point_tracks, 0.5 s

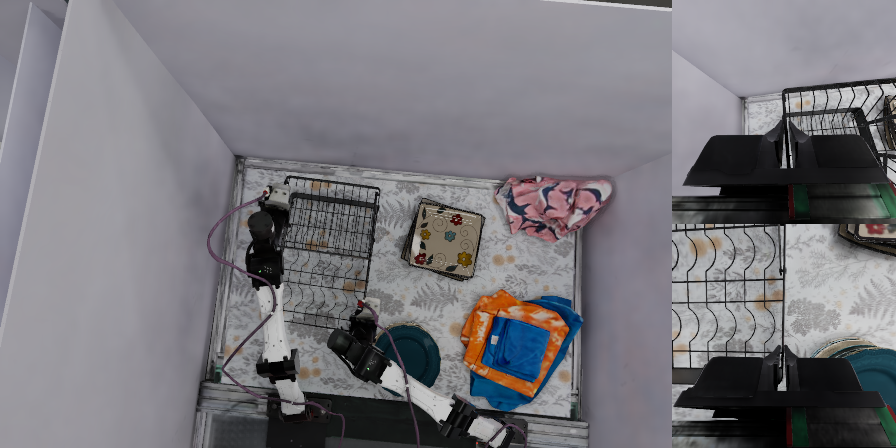R 78 282 1410, 9 -55 83, 99 15 -1, 5. L -146 -70 1280, 16 -80 57, 98 20 0, 8. Camera 1533, 0 -15 -99
0: (360.2, 348.4, 1.310)
1: (357.9, 317.2, 1.410)
2: (366.0, 318.4, 1.410)
10: (271.8, 234.1, 1.211)
11: (287.3, 199.2, 1.280)
12: (277.4, 197.3, 1.280)

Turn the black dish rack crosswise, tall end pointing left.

0: (381.8, 327.4, 1.317)
1: (367.2, 299.9, 1.415)
2: (373.5, 297.7, 1.415)
10: (251.8, 269.2, 1.162)
11: (248.3, 232.1, 1.237)
12: (241.1, 234.4, 1.236)
